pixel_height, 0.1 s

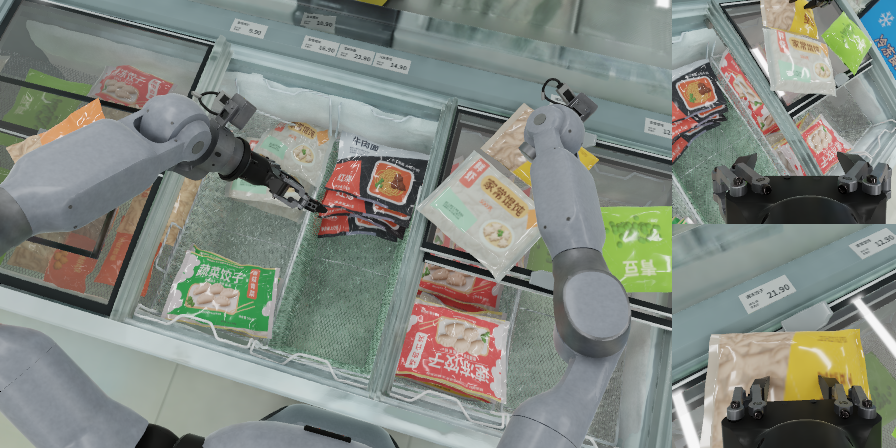R 463 1144 605, 33 87 36, 71 2 -70, 56. L -41 972 412, 66 75 -6, 50 -50 -70, 90. Camera 1254, 0 94 35, 100 0 0

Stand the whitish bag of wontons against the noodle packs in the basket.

R551144134500500500501
